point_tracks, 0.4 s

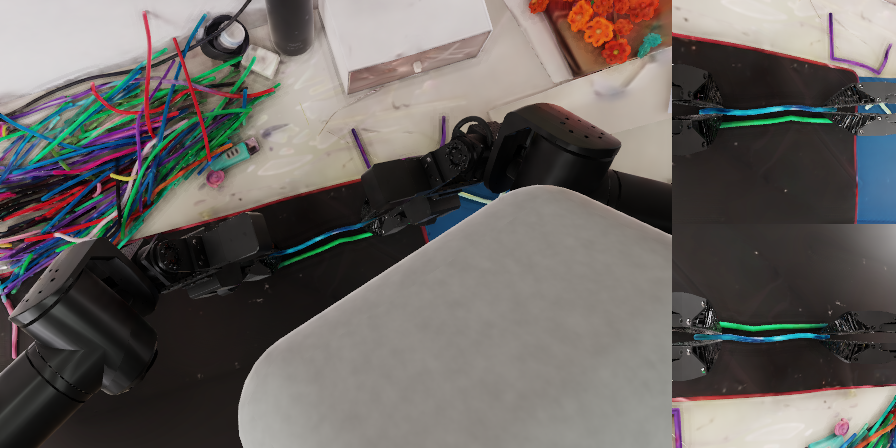R 48 -4 850, -49 31 82, -33 -93 15, 4. L -92 45 846, 50 -2 86, 30 94 -15, 5. Camera 868, 0 -16 -99
0: (416.9, 193.1, 0.752)
1: (371.1, 229.2, 0.849)
2: (365.5, 214.0, 0.852)
10: (218.5, 260.8, 0.742)
11: (276.1, 262.3, 0.844)
12: (271.4, 246.4, 0.848)

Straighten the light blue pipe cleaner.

0: (416.9, 193.7, 0.764)
1: (371.8, 227.0, 0.862)
2: (367.5, 214.6, 0.865)
10: (217.0, 260.1, 0.753)
11: (271.9, 260.5, 0.857)
12: (267.9, 247.9, 0.860)
